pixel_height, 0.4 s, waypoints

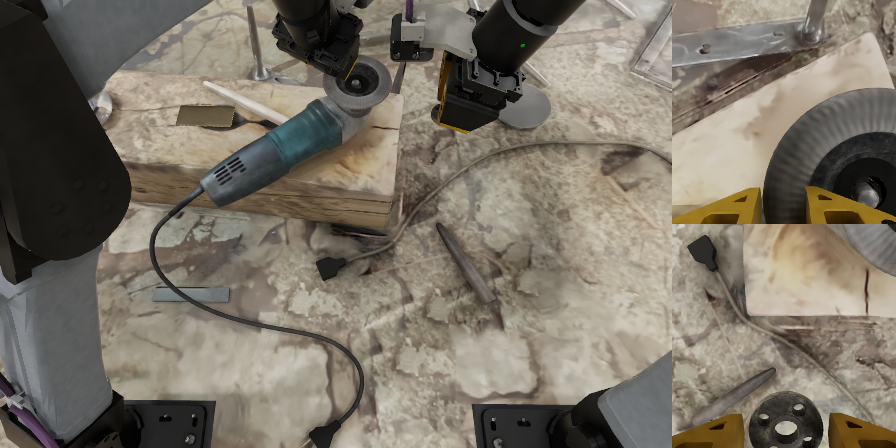R 120 355 308, -32 95 4, 13 0 99, 30. L -11 390 413, 21 93 32, 84 0 -55, 14. Camera 638, -2 91 41, 100 2 0

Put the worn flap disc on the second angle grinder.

R446106282500500500470 L322037292500500500486
